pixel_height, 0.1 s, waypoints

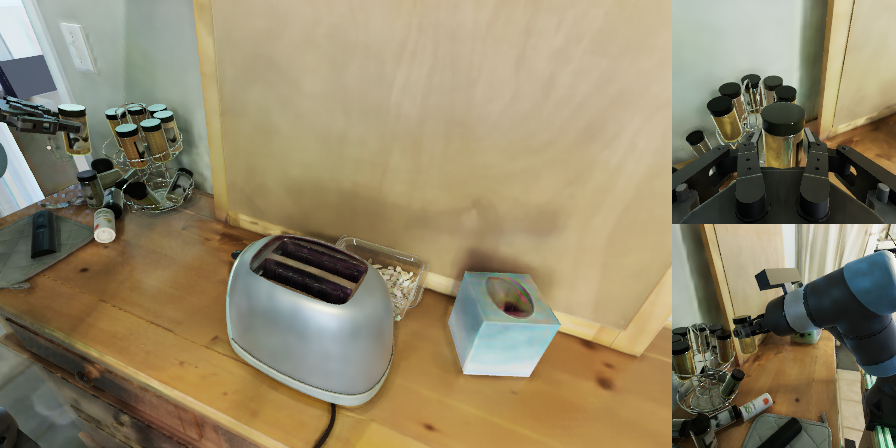R -509 259 674, 63 42 65, 70 4 -71, 40. Camera 526, 3 57 82, 100 -5 0

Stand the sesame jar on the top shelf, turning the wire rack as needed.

R078119265505500495461
